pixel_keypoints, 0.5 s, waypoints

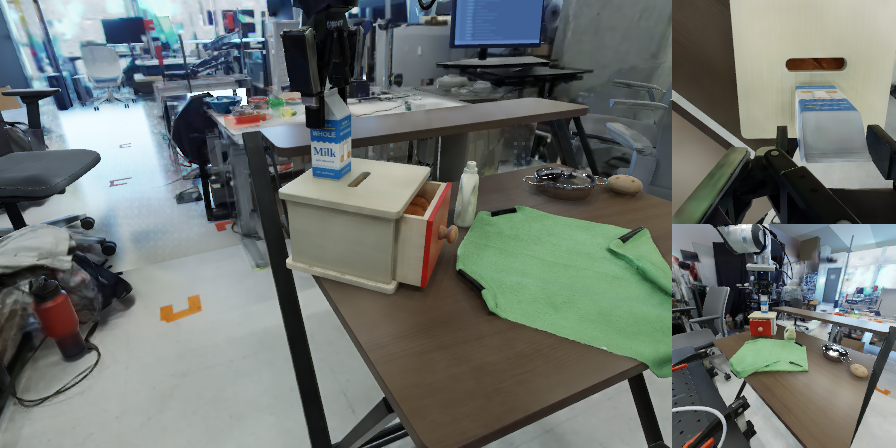R -10 -130 469, 2 89 46, -42 43 -80, 60. Camera 284, -2 -89 -46

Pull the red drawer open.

R541159436549329444526350445
